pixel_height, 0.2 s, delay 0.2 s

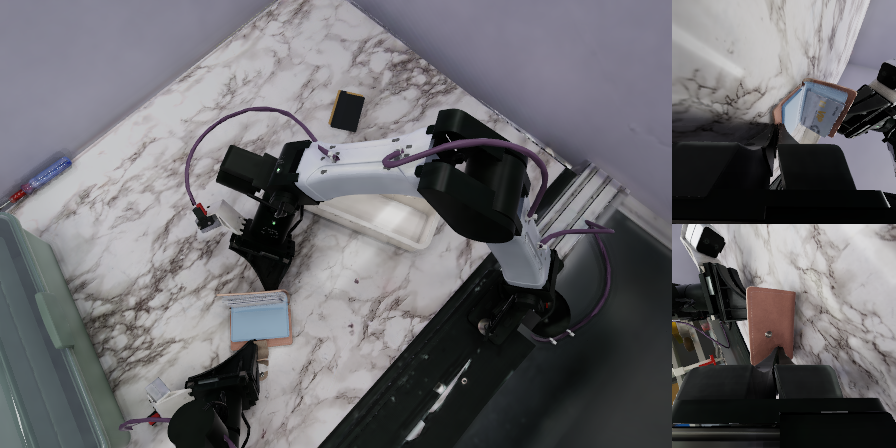R -115 702 121, -41 60 -69, -6 73 68, 0. L -149 740 17, -13 57 81, -9 -82 56, 0. Camera 752, 0 95 31, 100 0 0

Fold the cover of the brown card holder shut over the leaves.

R263313055497506508500 L247359029499500500500
